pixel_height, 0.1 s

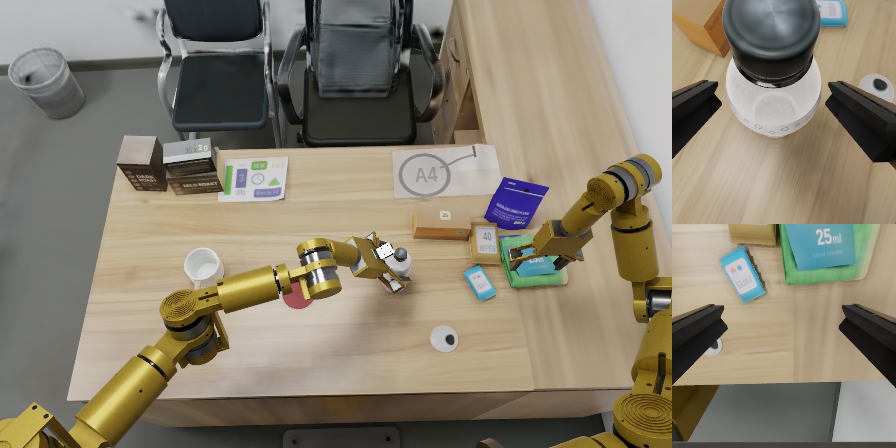R 455 1124 444, 1 100 2, 100 -1 0, 91. L 141 1188 480, 54 81 24, 41 0 -91, 87. Camera 1324, -1 89 45, 100 2 0

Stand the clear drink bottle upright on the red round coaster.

R533268200 L400265133500500500485
